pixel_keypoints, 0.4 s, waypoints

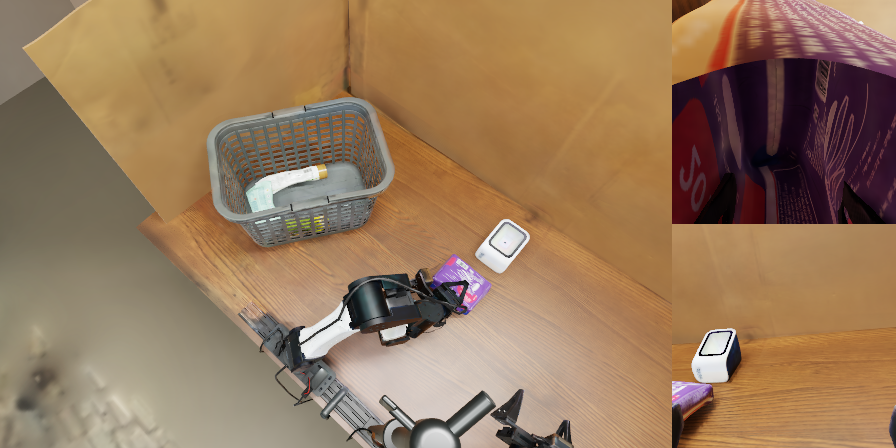R 414 375 865, 54 -74 39, 83 55 -11, 101. L 326 173 1133, 77 -42 48, 19 -57 -80, 47. Camera 1150, -2 -45 -89

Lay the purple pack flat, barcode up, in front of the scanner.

R682858500 L592635505625592510617607503
